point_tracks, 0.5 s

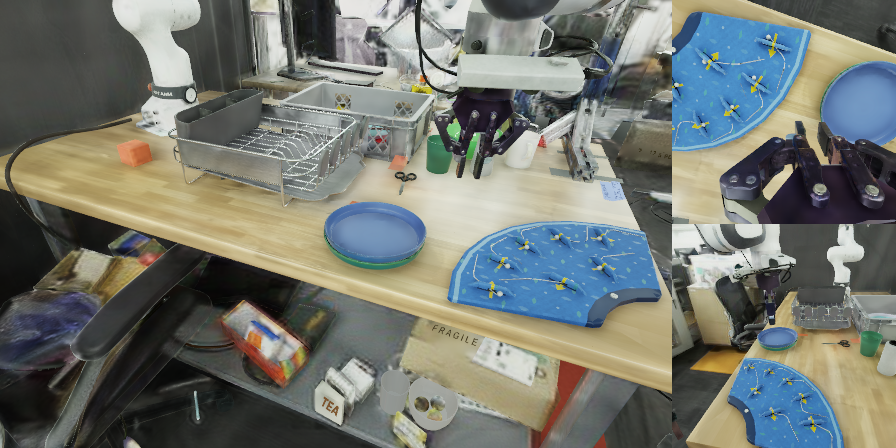R 208 -86 594, -2 84 54, -99 -8 10, 21. Camera 414, 2 -84 -54
0: (486.4, 90.2, 0.529)
1: (482.3, 170.1, 0.592)
2: (455.3, 168.3, 0.596)

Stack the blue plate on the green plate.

done
